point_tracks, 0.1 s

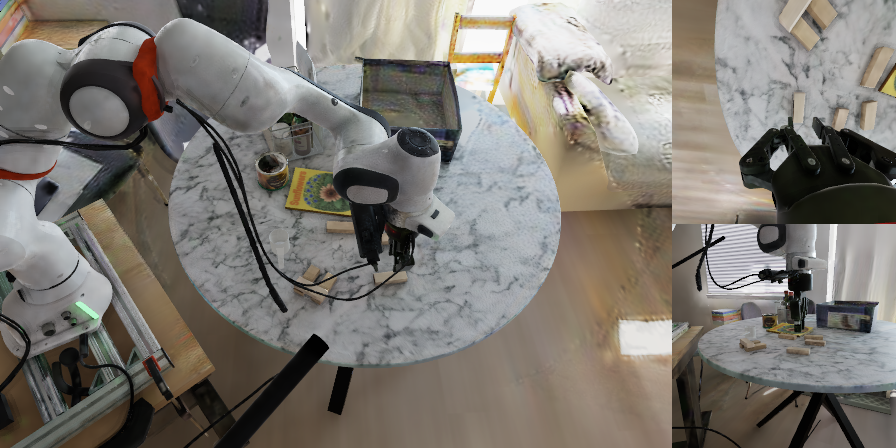R 129 78 1009, -1 61 79, -15 -78 60, 40. Camera 942, 0 -60 -80
0: (402.6, 226.1, 0.914)
1: (399.0, 271.7, 0.991)
2: (392.7, 248.5, 1.027)

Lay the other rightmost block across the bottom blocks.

0: (405.4, 228.1, 0.925)
1: (401.8, 272.2, 1.003)
2: (395.1, 249.2, 1.038)
